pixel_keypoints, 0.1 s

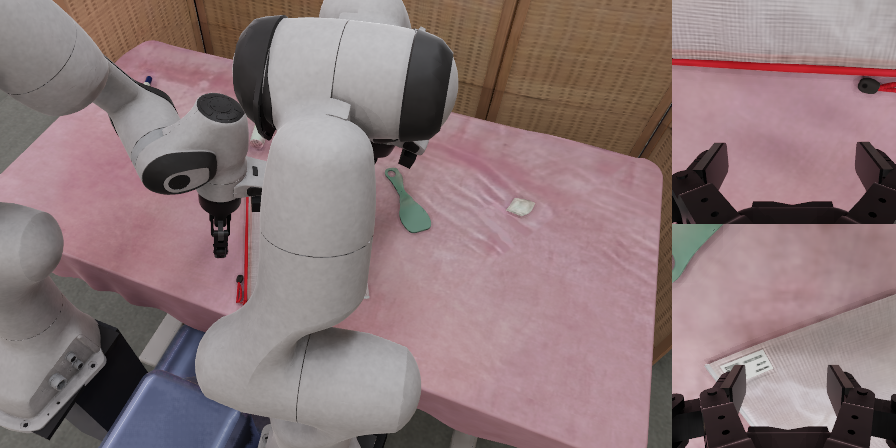R 40 -100 1181, -33 54 78, -28 73 -62, 55. L -226 21 1078, -17 59 79, 14 81 -57, 85. Camera 943, 0 -60 -80

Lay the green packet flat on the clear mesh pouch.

R544372497530412496519443500 L380438518382527519381467515
